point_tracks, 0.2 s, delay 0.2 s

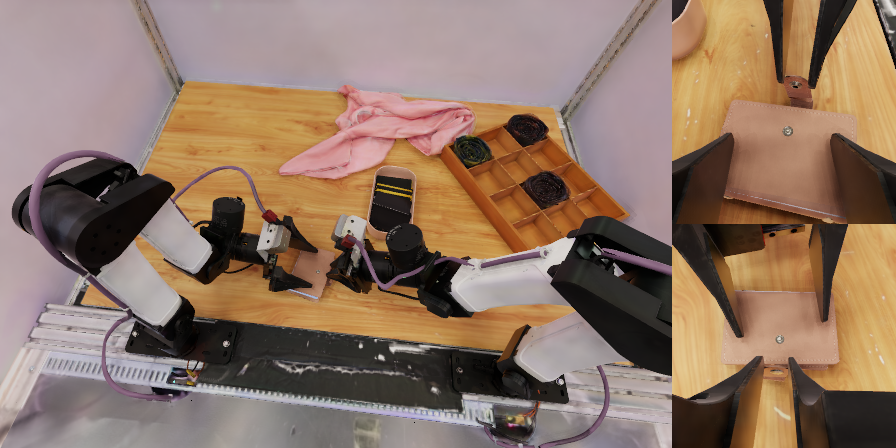R -7 91 697, -88 -5 47, 30 -82 48, 19. L -54 87 726, 97 20 12, -12 88 -46, 73. Camera 714, 0 -50 -86
0: (390.0, 276.7, 0.641)
1: (329.2, 278.6, 0.688)
2: (335.3, 261.0, 0.707)
10: (251.8, 255.0, 0.711)
11: (306.2, 287.6, 0.705)
12: (313.3, 245.8, 0.747)

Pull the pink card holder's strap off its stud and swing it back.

0: (398.0, 277.3, 0.638)
1: (337.1, 276.3, 0.686)
2: (339.7, 267.2, 0.696)
10: (248.5, 260.6, 0.721)
11: (303.1, 291.1, 0.727)
12: (307.2, 251.0, 0.773)
